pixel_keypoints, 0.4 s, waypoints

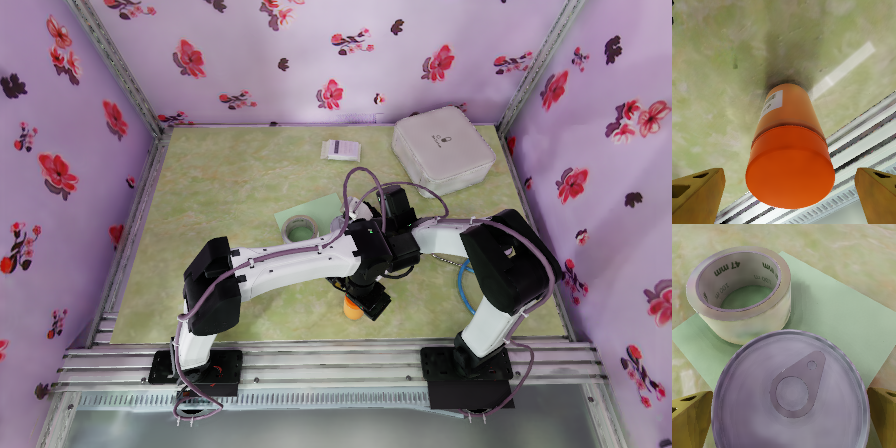R 26 17 899, -73 4 68, 40 -79 47, 92. L 45 162 754, -3 51 86, 74 59 -33, 79. Camera 843, 0 -50 -87

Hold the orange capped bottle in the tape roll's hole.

R571509453520532457540479461 L525579508538632505503586508
